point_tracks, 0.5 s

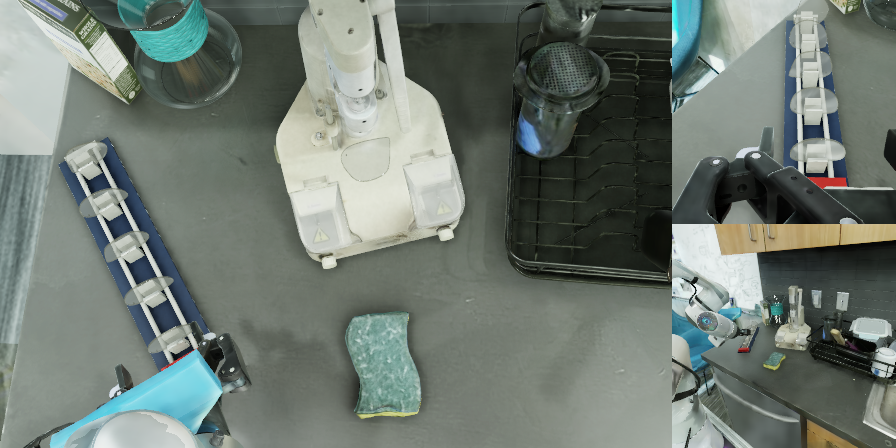R -181 128 795, -37 -49 79, 86 -49 10, 82. Camera 888, -10 -31 -95
0: (184.8, 430.8, 0.700)
1: (114.8, 374.7, 0.789)
2: (203.0, 323.9, 0.800)

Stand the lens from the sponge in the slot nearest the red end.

0: (171.5, 424.0, 0.683)
1: (99.7, 361.3, 0.769)
2: (189.8, 309.1, 0.776)
